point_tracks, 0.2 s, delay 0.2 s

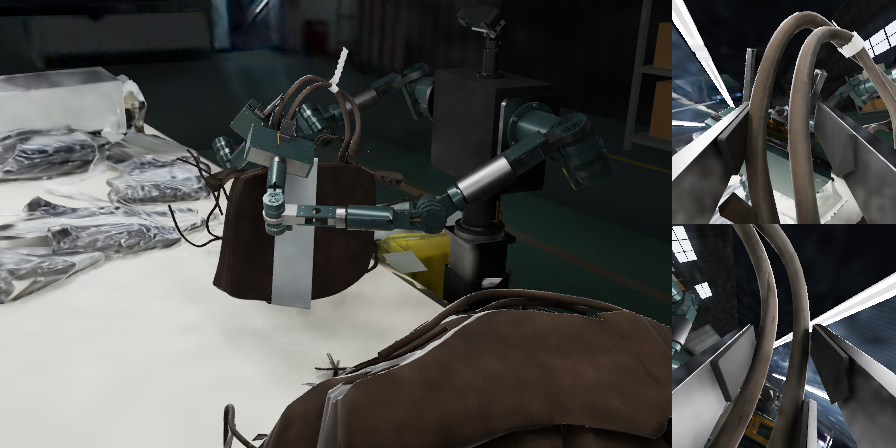R -115 -282 1786, 57 -47 -68, -76 -62 -21, 43. L -125 -244 1785, 2 -69 72, 94 27 23, 46. Camera 894, 0 -94 -34
0: (262.8, 133.5, 1.868)
1: (298.1, 114.5, 1.793)
2: (277.9, 97.4, 1.780)
10: (279.8, 153.1, 1.699)
11: (296.8, 126.0, 1.793)
12: (270.3, 117.6, 1.778)

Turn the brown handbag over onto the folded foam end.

0: (262.7, 132.8, 1.867)
1: (300.7, 116.2, 1.794)
2: (275.2, 94.5, 1.777)
10: (280.4, 154.5, 1.699)
11: (288.1, 124.4, 1.788)
12: (279.4, 121.7, 1.783)
